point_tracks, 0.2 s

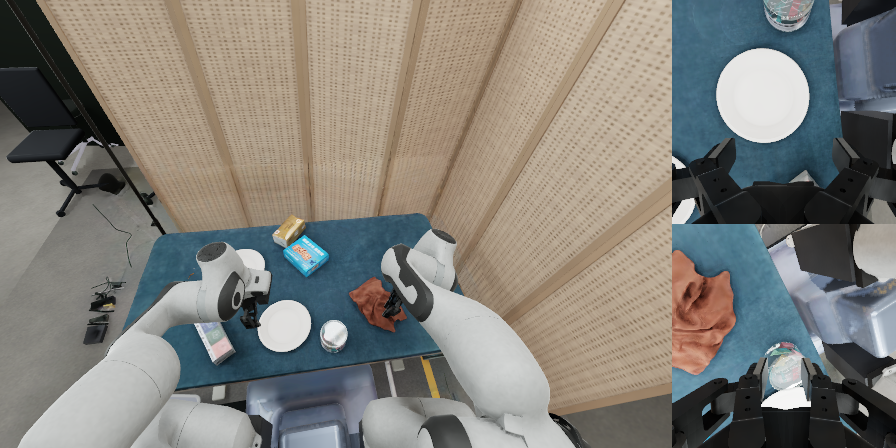R 170 277 901, -33 75 57, -31 48 -82, 31. L -244 278 888, 14 66 74, 2 75 -66, 85. Camera 1108, 3 -65 -76
0: (405.7, 286.0, 0.833)
1: (389.3, 303.4, 0.922)
2: (386.8, 314.9, 0.881)
10: (245.6, 293.1, 0.799)
11: (256.9, 327.1, 0.853)
12: (262.4, 295.7, 0.923)

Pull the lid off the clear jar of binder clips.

0: (405.3, 290.0, 0.857)
1: (386.5, 308.1, 0.939)
2: (382.9, 317.7, 0.895)
10: (255.2, 298.7, 0.825)
11: (268.8, 331.3, 0.877)
12: (273.7, 300.5, 0.947)
